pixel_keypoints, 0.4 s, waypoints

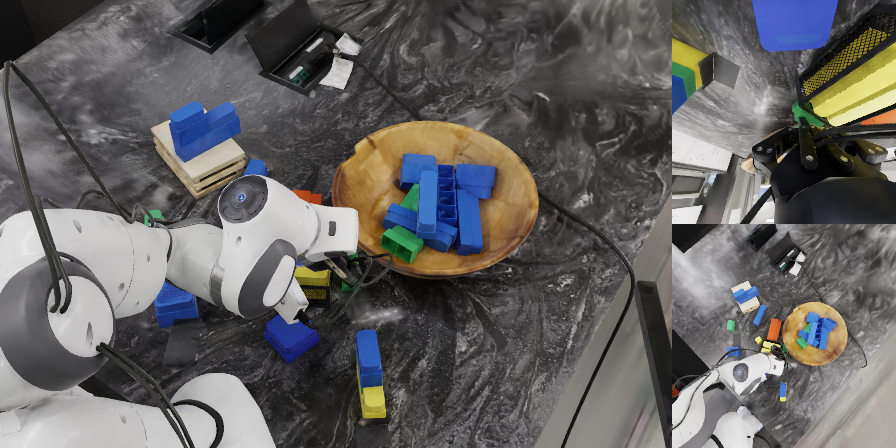R 24 72 1262, 41 31 86, -59 -62 51, 0. Camera 1070, 0 -64 -77

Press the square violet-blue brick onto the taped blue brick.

R483548497519586495510571498
